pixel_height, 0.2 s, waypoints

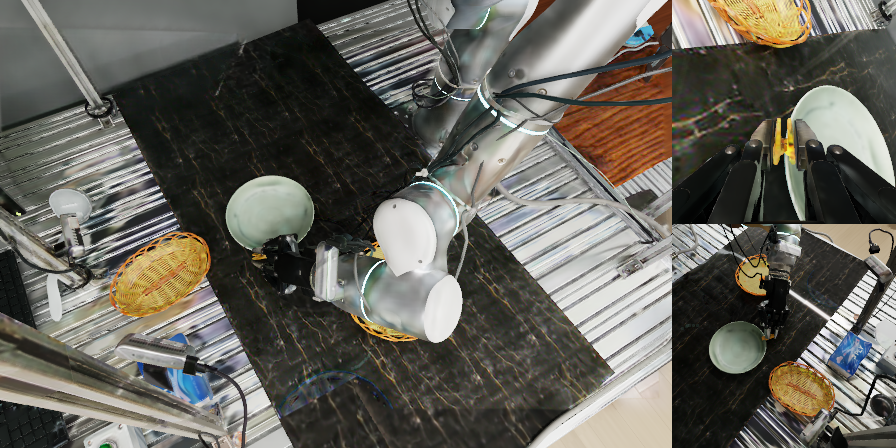R -136 838 353, -72 56 42, 3 -57 82, 14. Camera 894, 3 89 46, 100 -3 0

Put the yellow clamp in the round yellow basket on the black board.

R258256065500500500486
